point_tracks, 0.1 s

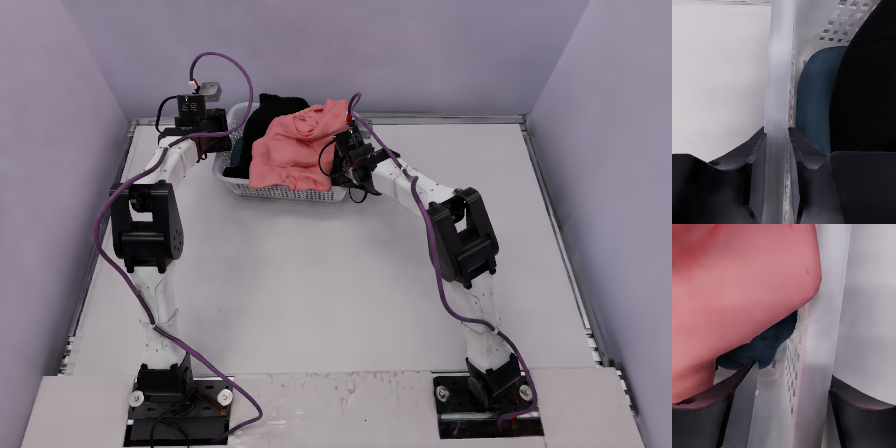R 26 -113 1105, -13 -18 98, 99 9 14, 42. L -283 -211 1125, 12 -33 94, 99 -4 -14, 16. Camera 948, 1 -52 -86
0: (354.5, 183.3, 0.988)
1: (334.2, 177.6, 1.100)
2: (358.7, 180.1, 1.109)
10: (206.4, 149.1, 1.013)
11: (231.8, 140.8, 1.123)
12: (218.5, 141.7, 1.128)

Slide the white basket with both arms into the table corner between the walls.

0: (333.6, 177.4, 0.960)
1: (314.8, 169.0, 1.071)
2: (339.6, 172.5, 1.081)
10: (179.7, 152.0, 1.011)
11: (199.6, 144.3, 1.125)
12: (191.9, 145.2, 1.126)
